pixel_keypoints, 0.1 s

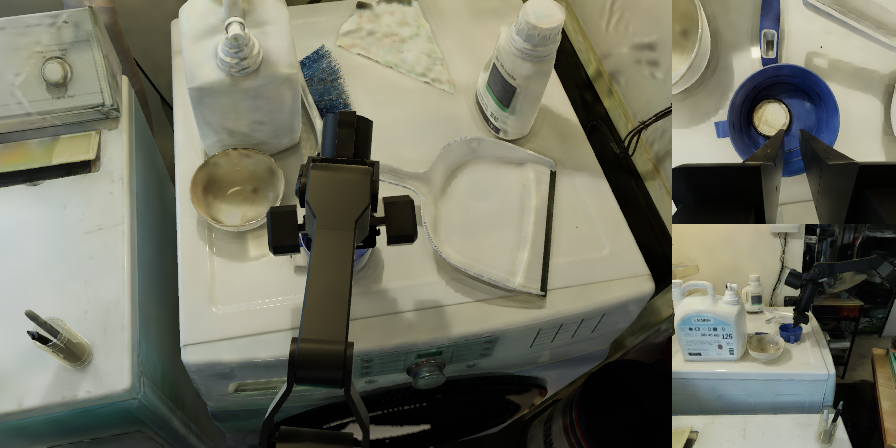R 9 17 824, 2 19 98, 100 -9 0, 13. Camera 784, 0 -50 -86

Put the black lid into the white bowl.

R506493529493521524520517525
